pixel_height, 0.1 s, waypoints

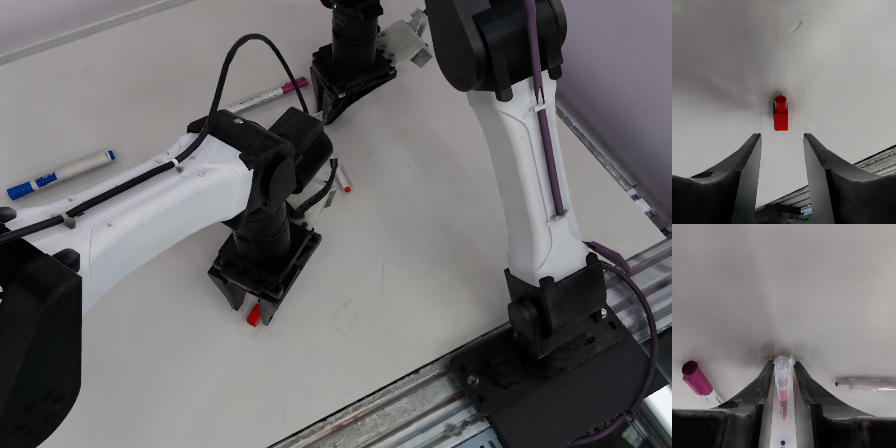R -13 705 600, -2 100 -2, 46 -1 -89, 14. L -97 679 291, -1 100 -1, 88 0 -47, 34. Camera 718, 0 86 50, 100 0 0

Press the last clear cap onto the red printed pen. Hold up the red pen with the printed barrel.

R330111013501499500519 L255301041501500499499
